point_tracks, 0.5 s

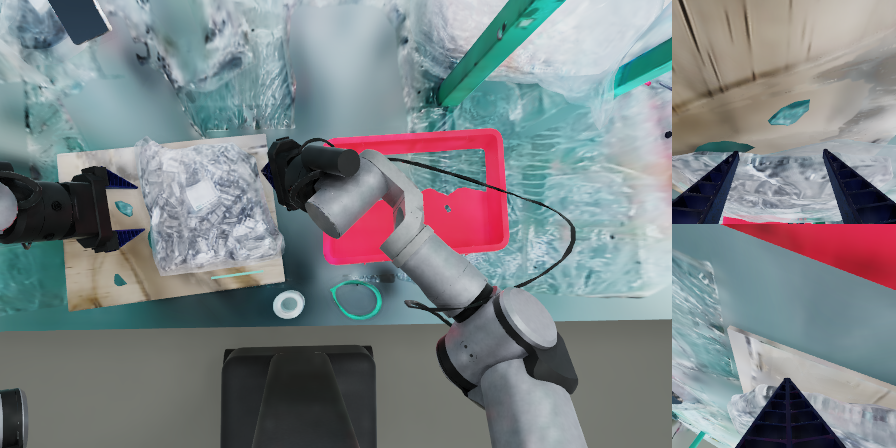R -132 -100 817, -50 -23 84, 17 92 36, 0. L -368 -27 792, 30 -4 95, -17 -99 1, 77. Camera 849, 10 -8 -99
0: (292.2, 180.5, 0.717)
1: (264.8, 166.0, 0.814)
2: (267.3, 176.2, 0.821)
10: (77.8, 209.9, 0.678)
11: (130.6, 183.1, 0.792)
12: (139.3, 235.2, 0.791)

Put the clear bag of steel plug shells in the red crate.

0: (287.4, 183.0, 0.727)
1: (261.1, 168.5, 0.824)
2: (263.6, 178.5, 0.832)
10: (85.9, 209.1, 0.685)
11: (137.1, 183.0, 0.800)
12: (145.6, 234.2, 0.799)
